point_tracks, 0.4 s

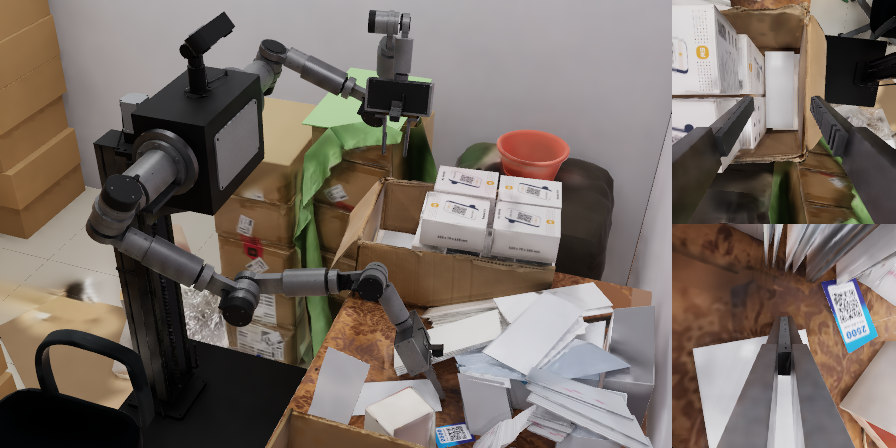R 231 371 1767, 48 86 18, -14 28 -95, 0. L 146 -184 2001, -6 94 32, -97 -14 21, 48. Camera 1331, 0 -83 -56
0: (416.0, 347.2, 1.745)
1: (441.0, 390.4, 1.777)
2: (440.9, 394.7, 1.758)
10: (398.8, 102.4, 1.962)
11: (381.2, 148.6, 2.008)
12: (407.8, 151.8, 1.994)

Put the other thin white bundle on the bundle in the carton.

0: (418.4, 347.4, 1.744)
1: (443.0, 390.7, 1.776)
2: (442.9, 395.0, 1.757)
10: (398.8, 102.2, 1.959)
11: (381.2, 148.5, 2.005)
12: (408.1, 151.7, 1.991)
